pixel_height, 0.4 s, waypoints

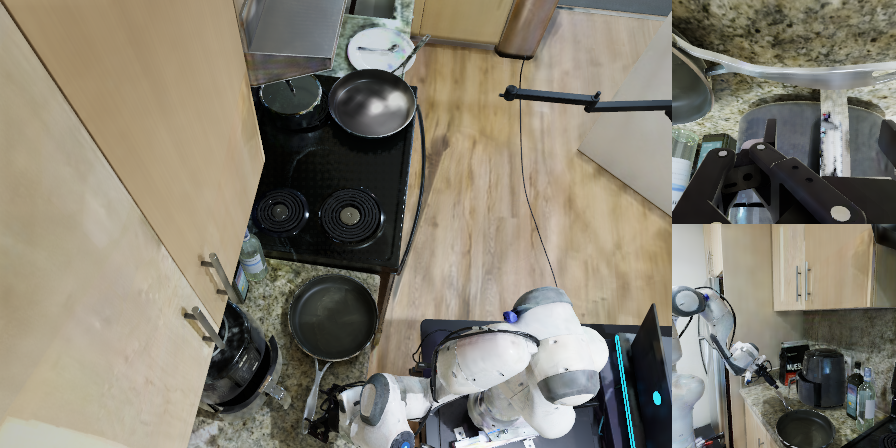R -55 1468 227, -56 75 35, -48 5 -88, 75. Camera 1602, 0 89 46, 100 0 0

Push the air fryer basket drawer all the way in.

R286399111498505508499
